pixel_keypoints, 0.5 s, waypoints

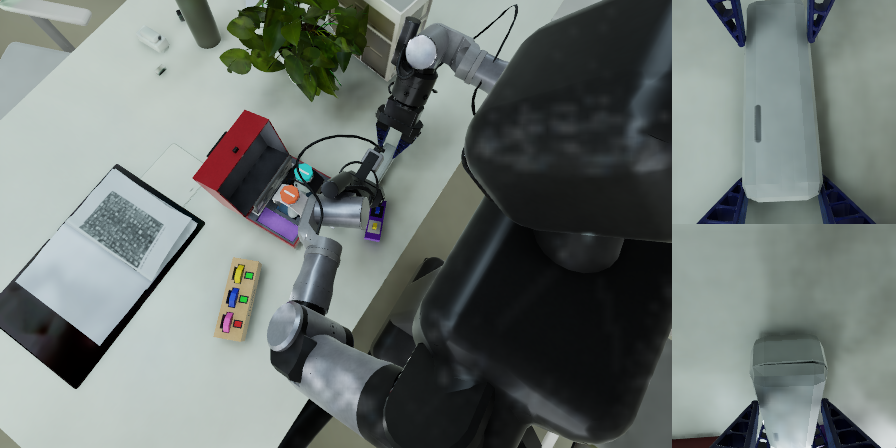R 141 -197 968, -19 61 77, 85 49 -18, 41. L 93 -113 972, 36 -35 87, 85 50 -15, 43. Camera 918, 0 -27 -96

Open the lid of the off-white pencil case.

R555327506543385502558394492 L521456500537440503531436497
